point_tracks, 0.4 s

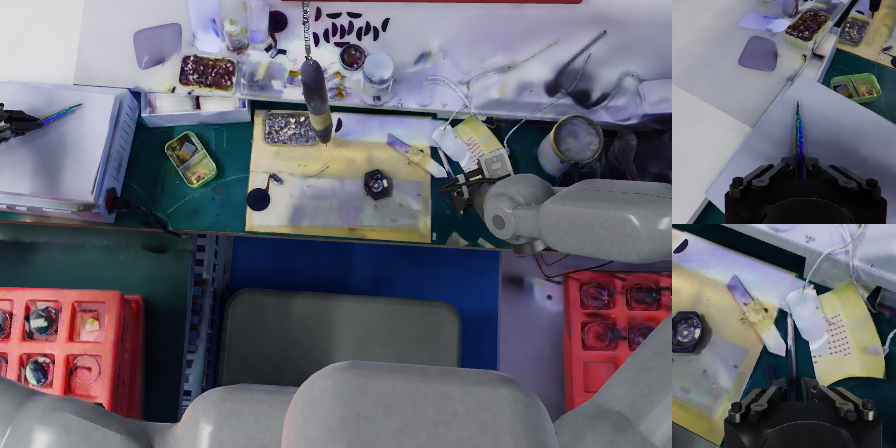R 221 -62 1343, -13 -13 98, 93 -36 7, 19. L -487 -163 1232, 51 -10 85, 44 88 -17, 11. Camera 1328, 0 -19 -98
0: (482.6, 195.3, 1.225)
1: (450.7, 192.9, 1.341)
2: (471.1, 184.9, 1.344)
10: (-32.6, 121.9, 1.130)
11: (39.5, 131.4, 1.230)
12: (32.4, 115.2, 1.235)

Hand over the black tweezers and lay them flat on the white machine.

0: (479.8, 195.2, 1.234)
1: (448.5, 192.7, 1.350)
2: (468.4, 184.7, 1.353)
10: (-31.8, 121.6, 1.131)
11: (41.5, 134.2, 1.230)
12: (31.8, 111.9, 1.237)
